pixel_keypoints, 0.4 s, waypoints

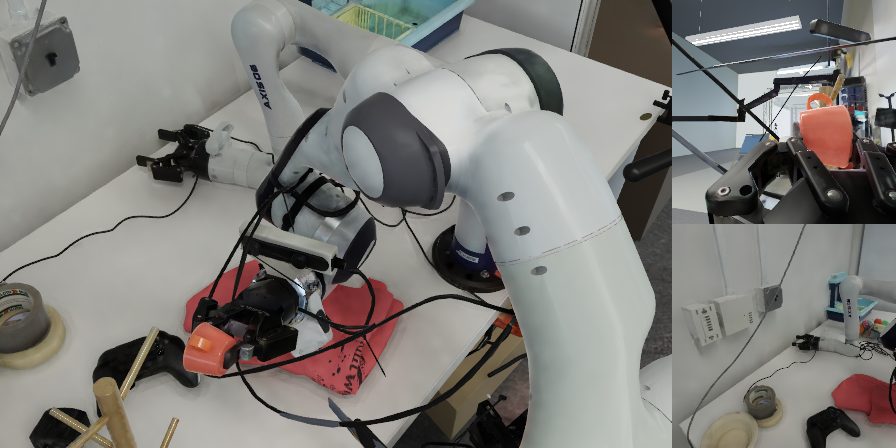R -141 146 869, -36 27 -89, -92 -27 29, 39. Camera 974, 0 -72 -69

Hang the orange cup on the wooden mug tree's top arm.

R421626504378683511364673498
